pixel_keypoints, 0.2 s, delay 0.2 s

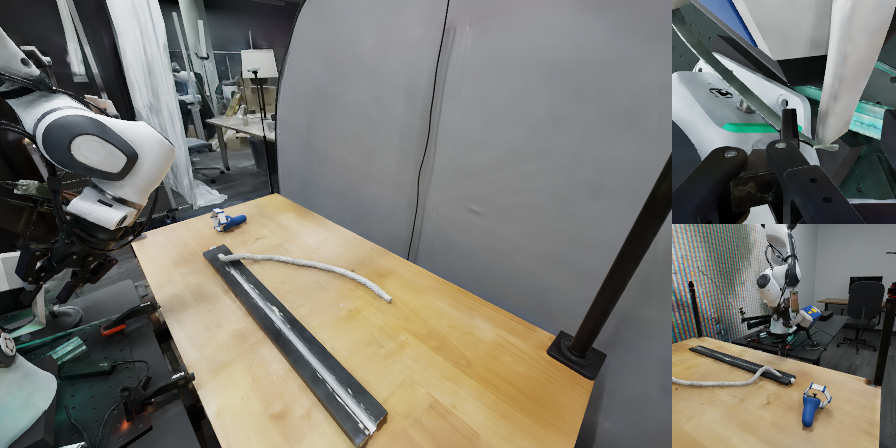R -507 126 483, -52 85 -9, 21 23 95, 47. Camera 486, -2 -88 -47

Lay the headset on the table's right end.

R242548493180640500224635491
